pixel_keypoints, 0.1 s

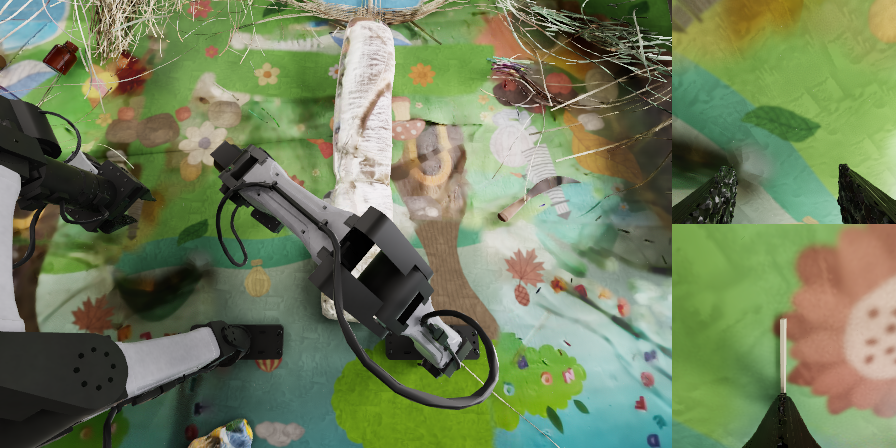R -117 -22 635, 5 21 98, 60 -79 14, 0. L -372 -31 504, -1 16 99, 62 -78 13, 52. Camera 635, 1 -18 -98

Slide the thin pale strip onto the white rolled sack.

R432460497444484500447477498 L247453507318461505293500504
